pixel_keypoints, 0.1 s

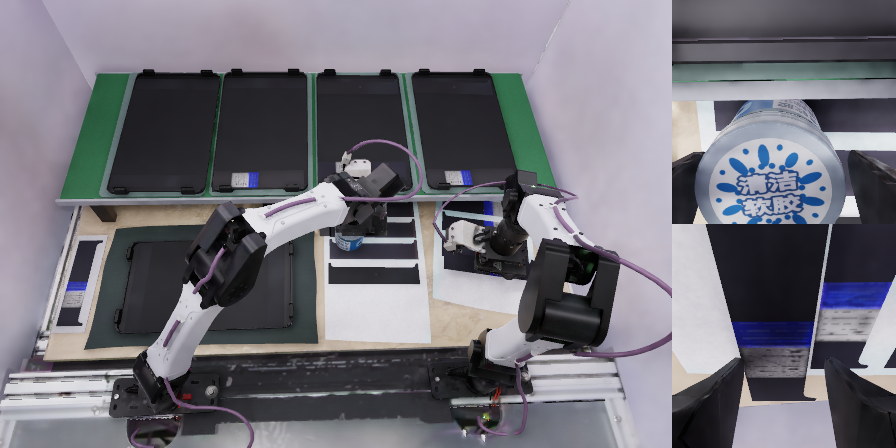R 366 87 1018, -4 49 87, 12 -86 49, 52. L 33 10 1050, -4 0 100, 100 -1 4, 90. Camera 963, 3 -50 -87

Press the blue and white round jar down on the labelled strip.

R690522500669580502667541497 L519507498541506498489507498
